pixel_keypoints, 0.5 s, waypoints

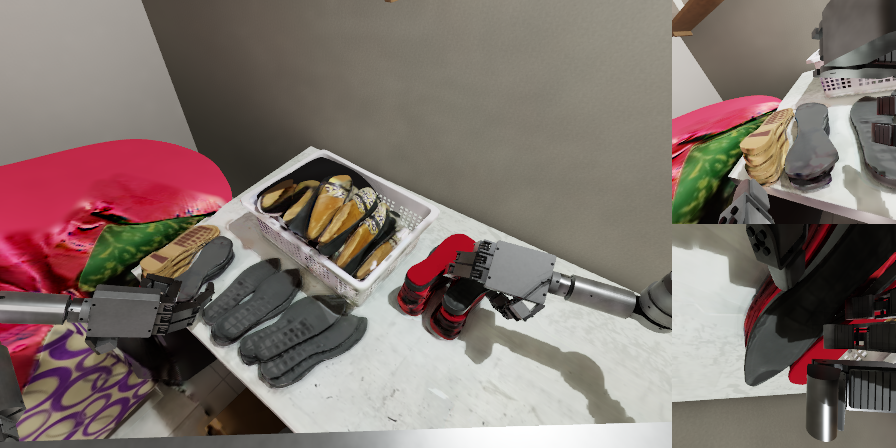R 323 133 722, 2 39 92, 60 73 -33, 42, tips -58 -67 136, -81 -136 145, -39 -120 126, -6 -90 64. L -394 151 711, -35 -25 90, 93 -20 30, 129, tips -61 47 147, -95 192 126, -73 218 119, -11 105 32. Base. Camera 733, -1 -69 -72

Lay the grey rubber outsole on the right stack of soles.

R665571509626568515656616500t500512507i503505498m488474514r500500500 L314643500361589501284616499t500500500m500501500r500500500 B500500500
